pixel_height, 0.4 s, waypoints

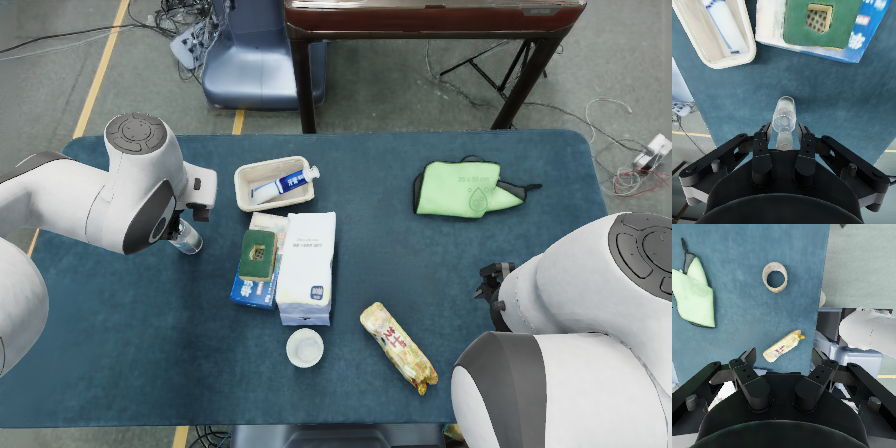R 213 566 71, 0 100 -1, 5 -1 -100, 85. L -336 706 303, -25 97 5, 1 6 -100, 42. Camera 876, -1 92 38, 100 1 0

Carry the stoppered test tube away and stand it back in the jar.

L175219173500500500500
